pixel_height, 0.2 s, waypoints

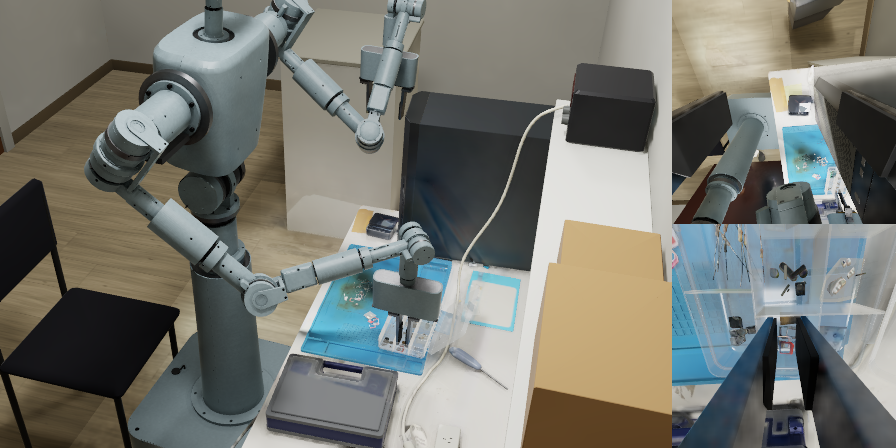R 161 1290 1403, 0 100 0, 94 0 -34, 14. L 139 1002 2033, -3 100 -1, 93 3 -37, 88. Camera 1315, 0 56 83, 100 0 0

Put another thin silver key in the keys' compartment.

R404336032500500500499 L385110312500500500499
